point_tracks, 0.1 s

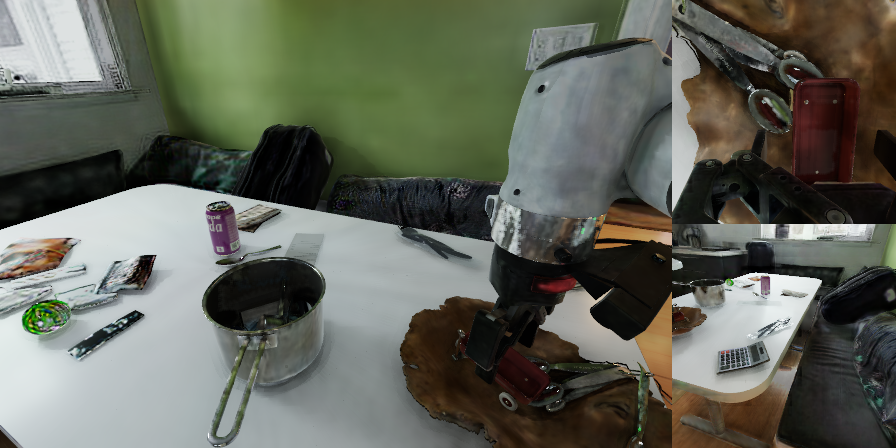R 213 173 390, 3 91 42, -82 27 -50, 88. Camera 384, -3 -90 -43
0: (526.0, 282.1, 0.340)
1: (526.3, 340.9, 0.417)
2: (479.3, 382.6, 0.363)

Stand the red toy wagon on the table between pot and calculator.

0: (520.4, 285.7, 0.344)
1: (521.9, 343.2, 0.422)
2: (474.8, 384.9, 0.367)
